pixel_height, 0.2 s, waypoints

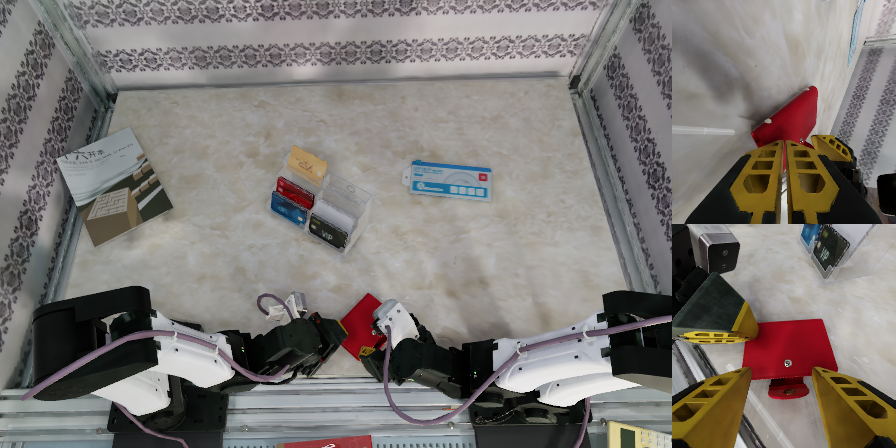R 45 907 271, -57 63 53, 71 7 70, 59. L -23 913 281, 65 62 43, 51 -78 36, 0. Camera 942, -3 87 49, 100 4 0

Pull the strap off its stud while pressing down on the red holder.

R380338039500500500501 L337336026499499504500
